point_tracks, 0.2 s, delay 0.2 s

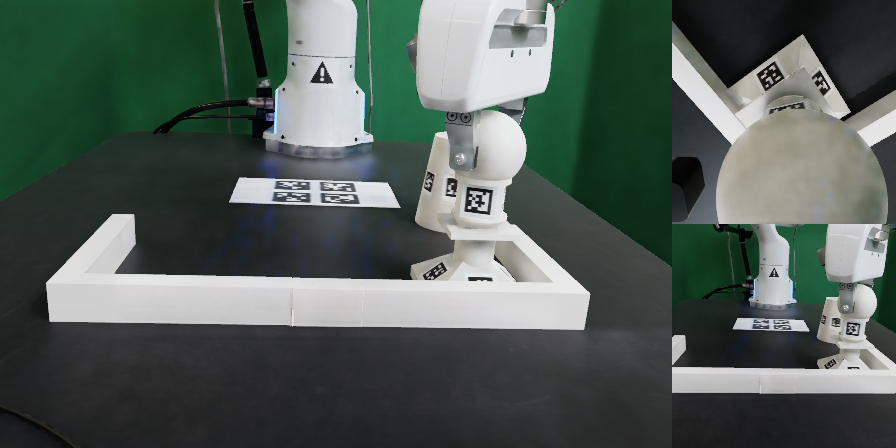R 118 -62 506, -4 95 30, 52 -23 82, 79. Camera 212, 5 -95 -30
0: (504.6, -18.9, 0.470)
1: (463.4, 153.9, 0.466)
2: (506.1, 136.8, 0.547)

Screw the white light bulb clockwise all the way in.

0: (504.6, -18.9, 0.470)
1: (473.6, 149.7, 0.483)
2: (498.2, 139.9, 0.530)
